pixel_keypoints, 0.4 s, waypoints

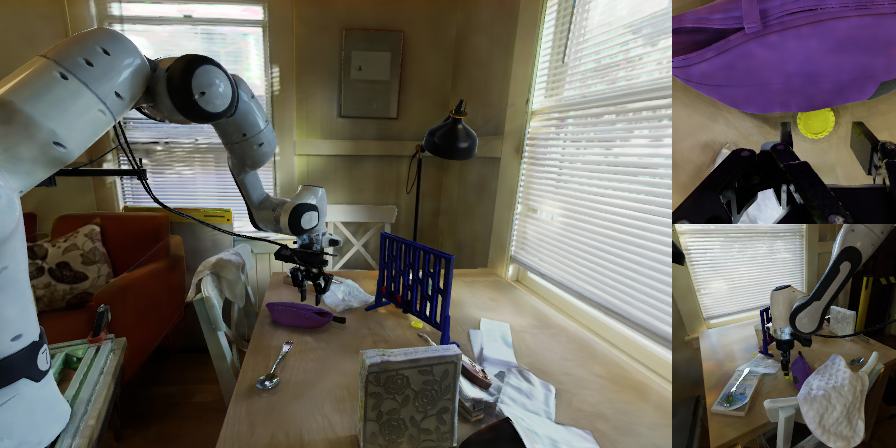R -76 229 990, -2 97 23, -89 -12 44, 48. Camera 484, 1 -97 -22

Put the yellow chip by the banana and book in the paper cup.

R475564503
